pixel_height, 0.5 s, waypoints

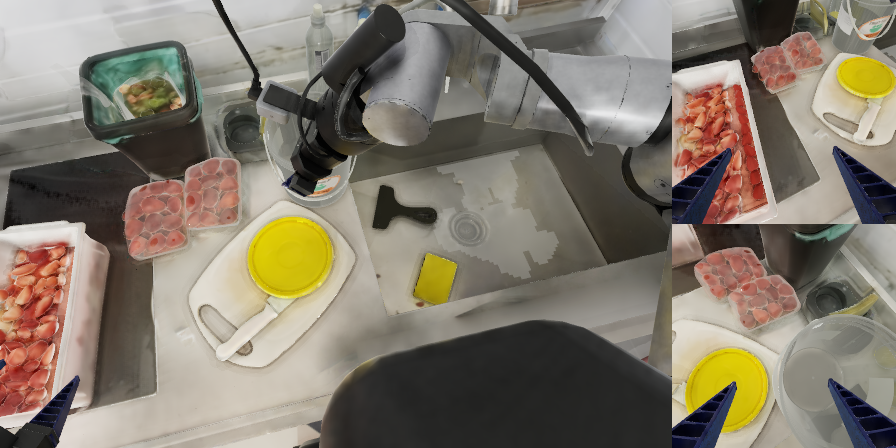R -66 530 340, -55 81 20, 30 -4 95, 93. L -385 526 14, 16 58 80, 98 -1 -19, 103. Camera 917, 0 92 39, 100 0 0

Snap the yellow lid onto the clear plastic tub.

R310154412501500501511
